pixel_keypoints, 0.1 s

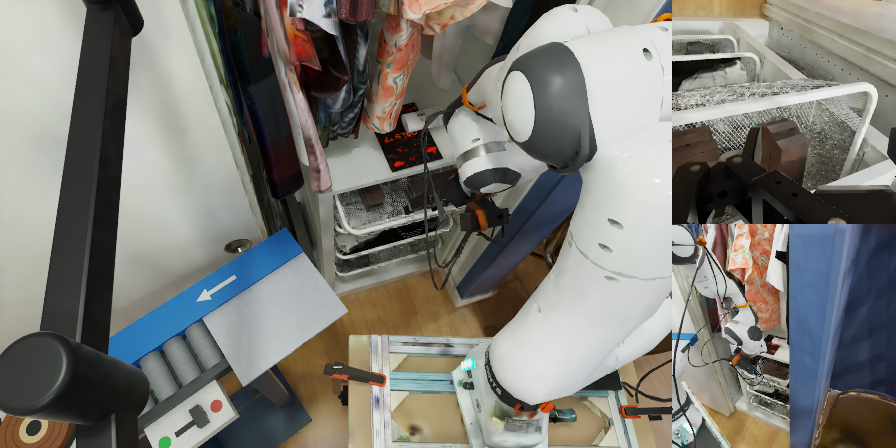R 199 -35 1085, -54 31 78, -80 11 -59, 89. Camera 968, 0 -45 -89

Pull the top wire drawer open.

R613450513593471513563479516
